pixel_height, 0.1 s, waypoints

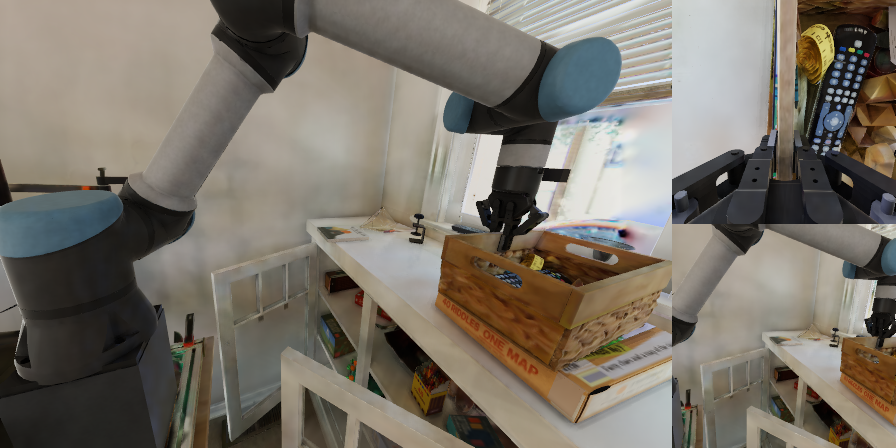R 359 144 453, 1 100 0, 37 0 -93, 12. Camera 303, 2 27 96, 100 -6 0

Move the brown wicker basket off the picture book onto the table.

R500241161500500500489
